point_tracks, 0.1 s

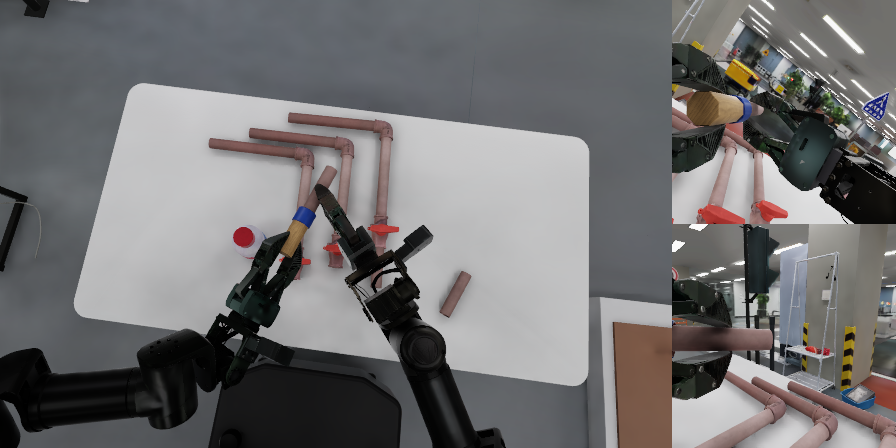R -32 -63 802, -50 -78 38, 13 37 92, 25. L -86 30 775, 46 -84 28, 51 51 69, 32. Camera 964, 0 -21 -98
0: (351.3, 240.0, 0.757)
1: (318.0, 187.0, 0.782)
2: (321.8, 197.0, 0.823)
10: (258.7, 295.6, 0.741)
11: (298.7, 246.0, 0.793)
12: (282.8, 233.0, 0.757)

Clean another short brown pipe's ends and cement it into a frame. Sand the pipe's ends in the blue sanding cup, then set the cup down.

0: (351.3, 240.1, 0.757)
1: (319.0, 189.9, 0.793)
2: (320.6, 194.3, 0.812)
10: (260.4, 292.4, 0.742)
11: (295.6, 239.1, 0.782)
12: (289.4, 234.0, 0.768)
